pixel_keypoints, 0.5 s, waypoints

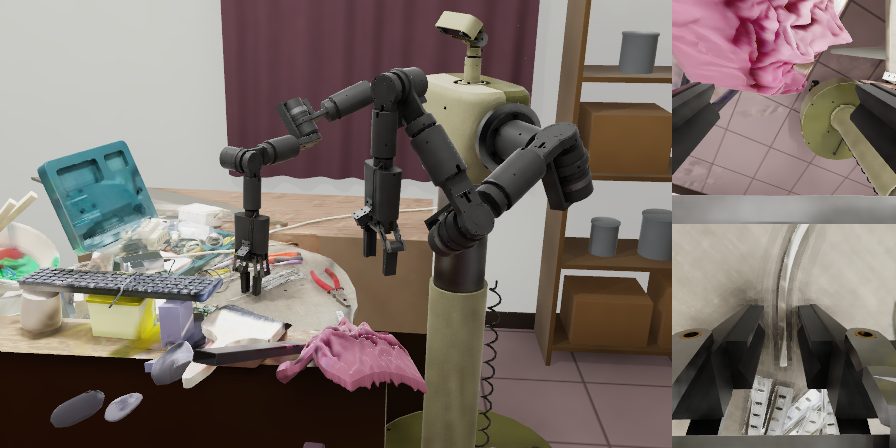R -225 171 1968, -4 96 26, -88 -16 44, 22. L 83 81 1425, -2 94 34, -35 -33 88, 78. Camera 857, 0 -94 -34

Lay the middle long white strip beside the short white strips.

R415520496423588496407582497 L545474500533549500553577500
